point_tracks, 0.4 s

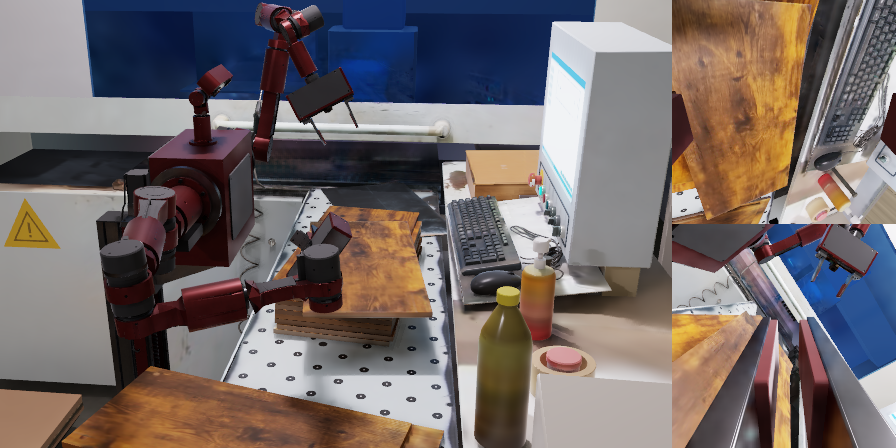R -45 20 1522, -9 -38 92, 55 -79 -27, 9. L 8 -242 1937, 46 87 17, 89 -45 -8, 89. Camera 827, 0 -94 -34
0: (318.5, 258.8, 1.412)
1: (310.5, 239.5, 1.526)
2: (318.2, 228.4, 1.518)
10: (317.8, 90.4, 1.917)
11: (357.7, 122.0, 1.933)
12: (320.8, 141.3, 1.942)

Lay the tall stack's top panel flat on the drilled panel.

0: (327.1, 284.6, 1.389)
1: (315.2, 268.1, 1.507)
2: (325.0, 247.3, 1.492)
10: (318.9, 89.6, 1.919)
11: (358.6, 121.1, 1.935)
12: (322.4, 140.4, 1.943)
